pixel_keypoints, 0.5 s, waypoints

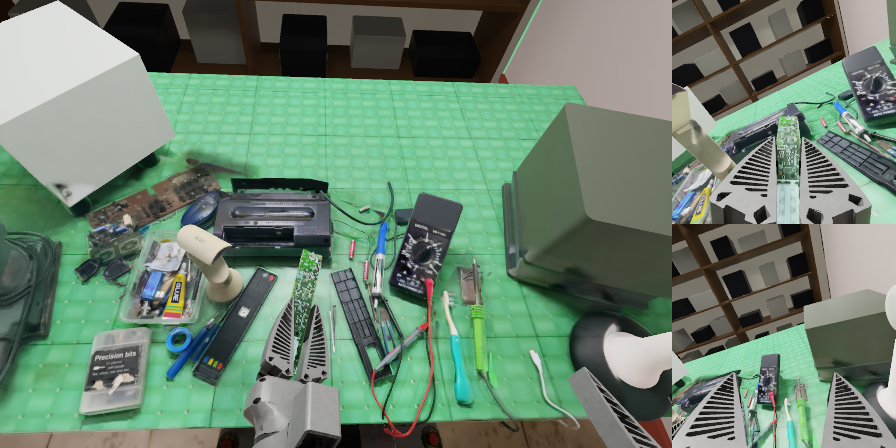R 281 158 321, -4 -61 79, 93 26 25, 119. L -52 132 520, 2 -64 76, 88 37 29, 31. Camera 620, 5 -53 -85

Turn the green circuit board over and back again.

R894922500744736502846765498 L439748411478629419459600397
